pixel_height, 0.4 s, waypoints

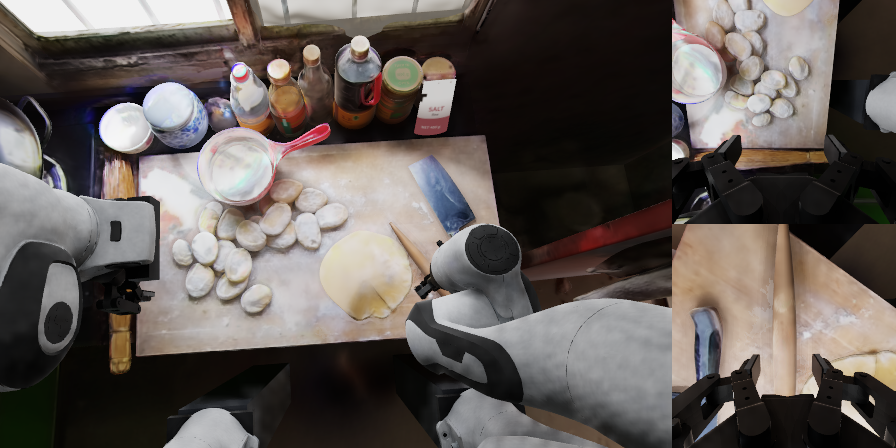R 207 854 77, 2 100 -2, -80 0 -60, 54. L -273 588 75, 3 100 -1, 10 -1 -100, 85. Camera 908, 0 98 22, 100 0 0

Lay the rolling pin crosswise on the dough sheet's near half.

R435277045500499500500
